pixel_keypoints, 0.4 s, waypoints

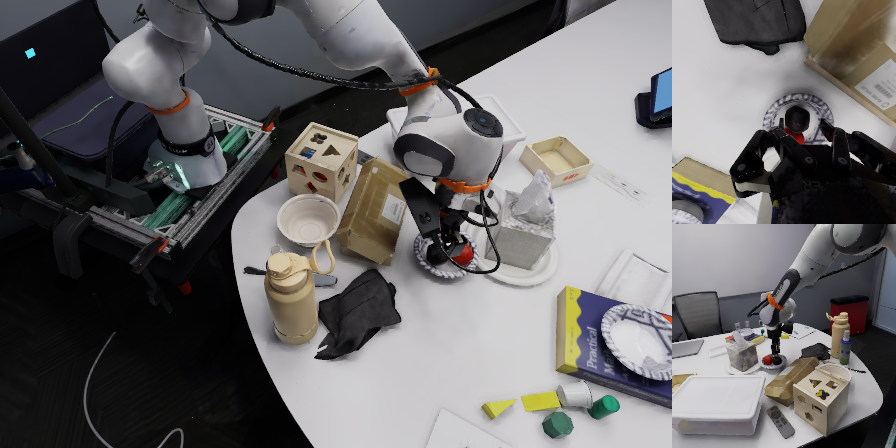R 232 45 939, -3 62 79, -24 -77 59, 67. Camera 834, 0 -62 -79

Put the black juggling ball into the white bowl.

R613499537608567536595526530
